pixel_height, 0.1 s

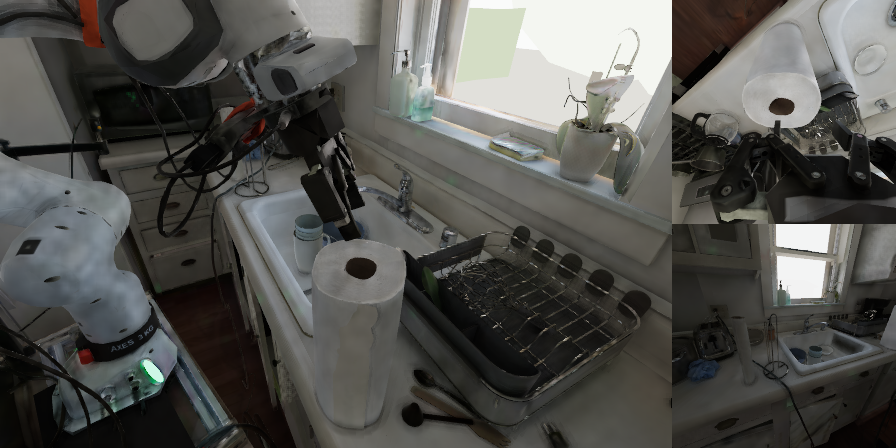R 26 226 364, 42 91 -6, 13 0 99, 69. Camera 559, 0 54 84, 100 -1 0

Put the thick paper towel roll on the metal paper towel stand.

R355221330500500500501
